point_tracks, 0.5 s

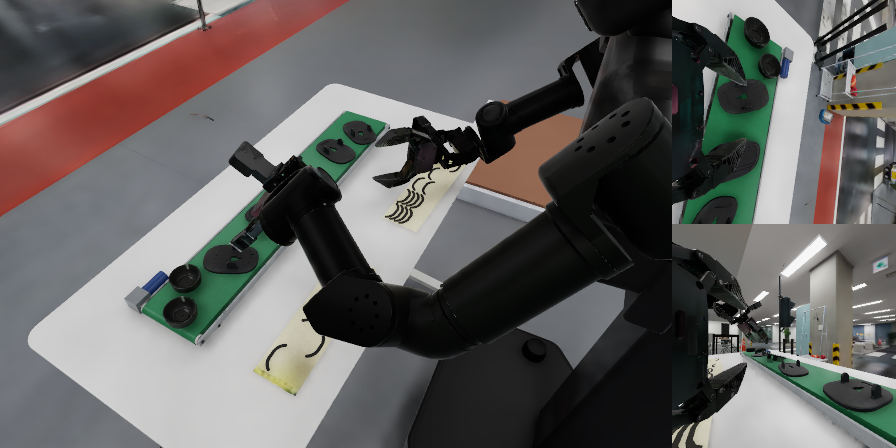R 74 -140 1062, -95 22 -21, 0 70 72, 96. L -209 16 981, -63 37 69, 33 -67 66, 96. Camera 799, 0 -70 -72
0: (413.9, 155.4, 1.088)
1: (368.8, 144.6, 1.021)
2: (366.1, 183.4, 1.104)
10: (269.0, 209.8, 0.899)
11: (252.1, 213.7, 1.019)
12: (227.1, 250.2, 0.943)

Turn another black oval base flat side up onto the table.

10: (265.9, 215.7, 0.890)
11: (245.1, 220.7, 1.007)
12: (224.8, 259.8, 0.928)
